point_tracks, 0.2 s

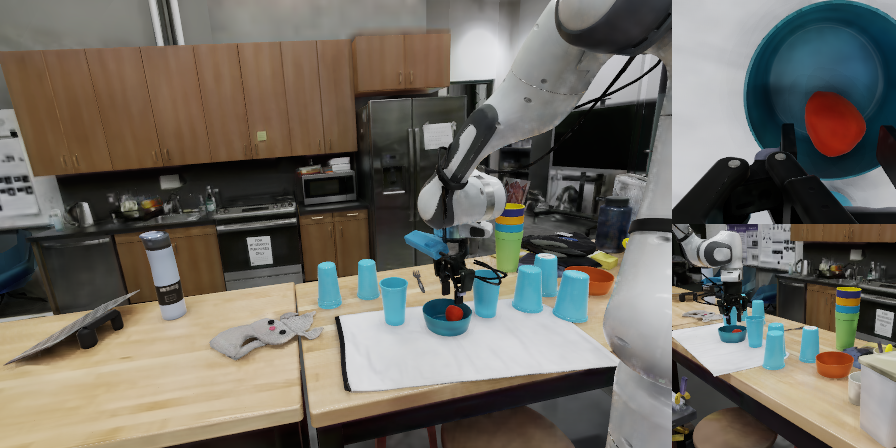R 297 184 829, 8 97 24, -26 -21 94, 52. Camera 494, -9 -97 -25
0: (452.3, 251.5, 0.800)
1: (460.8, 302.1, 0.795)
2: (443.9, 290.3, 0.862)

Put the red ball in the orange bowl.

0: (452.2, 251.9, 0.802)
1: (460.7, 302.2, 0.798)
2: (444.0, 290.3, 0.865)
